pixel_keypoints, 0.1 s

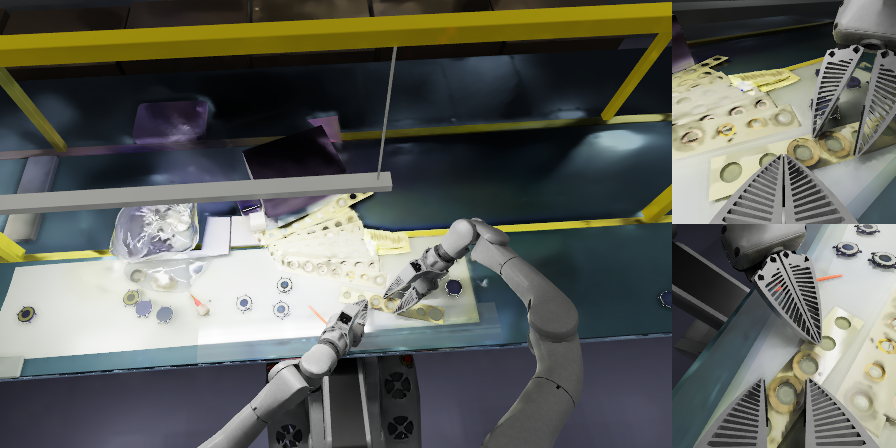R 165 234 1336, -51 64 58, -46 -77 44, 44. L 84 237 1339, 42 -33 84, 86 44 -26, 0. Camera 1301, 0 -49 -87

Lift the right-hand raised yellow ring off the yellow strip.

R580584500562634498550602501 L512650500531622500525617500
